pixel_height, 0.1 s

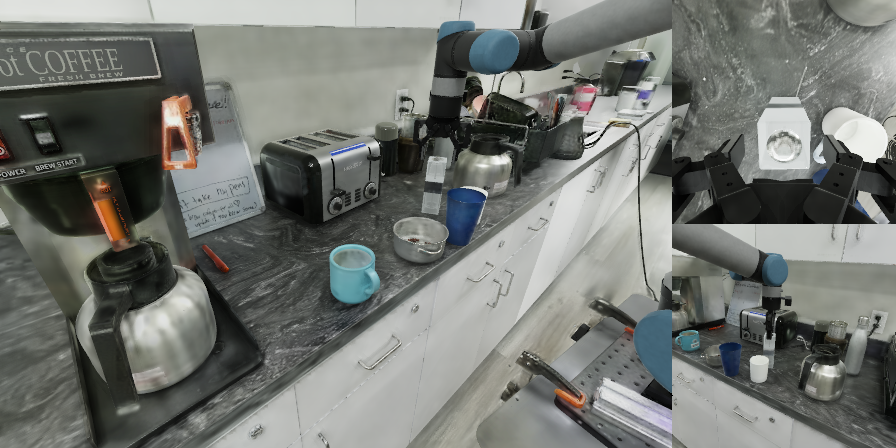R 264 268 829, 0 100 1, 94 1 -35, 70. Camera 425, -1 49 87, 100 2 0

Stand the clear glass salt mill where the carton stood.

R437161146499500500500
